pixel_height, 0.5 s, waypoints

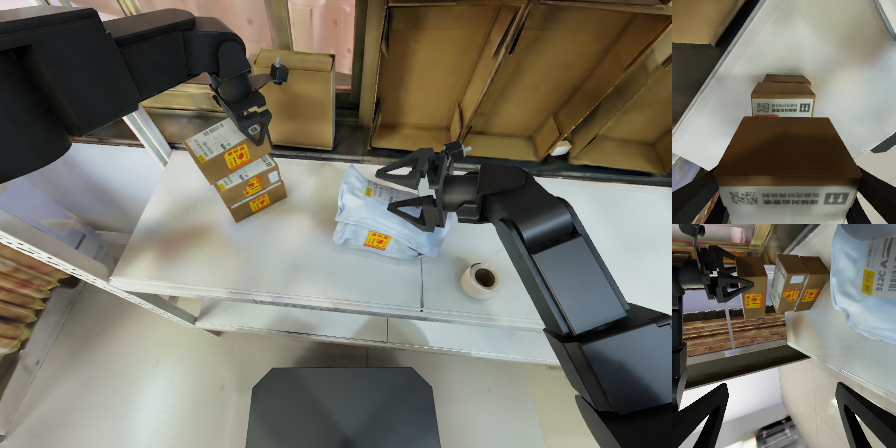R 90 406 296, -87 37 31, 35 93 -13, 83. L -177 437 473, 2 100 -2, 59 -3 -80, 73. Base. Camera 651, 0 87 50, 100 0 0

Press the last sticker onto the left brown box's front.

R389191245500500500501 L252135188504505503483 B500500500
